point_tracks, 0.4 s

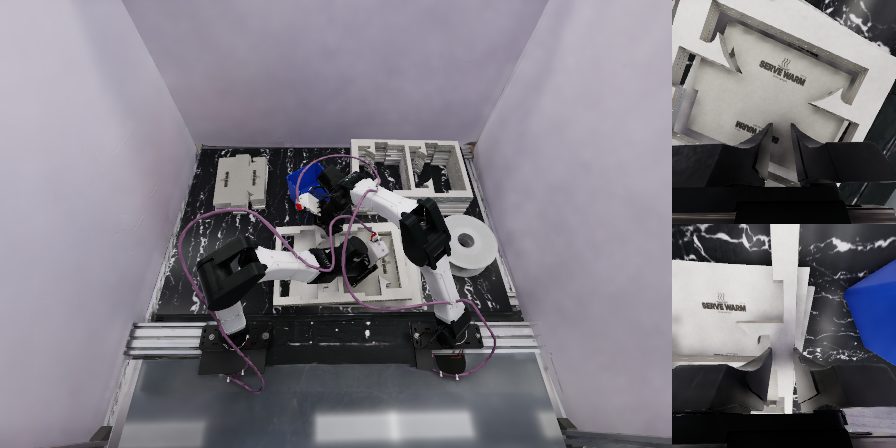R -28 14 1035, -50 51 70, -8 -83 55, 34. L 82 151 980, 61 9 79, 47 76 -45, 30. Camera 956, 2 -52 -85
0: (346.3, 208.5, 0.951)
1: (328.0, 235.1, 1.020)
2: (327.0, 221.6, 1.050)
10: (339.1, 273.0, 0.886)
11: (366.0, 278.4, 0.969)
12: (358.1, 265.3, 0.991)

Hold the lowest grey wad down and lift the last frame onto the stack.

0: (346.9, 207.1, 0.942)
1: (328.1, 229.5, 1.021)
2: (327.9, 224.4, 1.033)
10: (338.4, 273.3, 0.890)
11: (364.3, 279.7, 0.975)
12: (356.4, 266.6, 0.997)
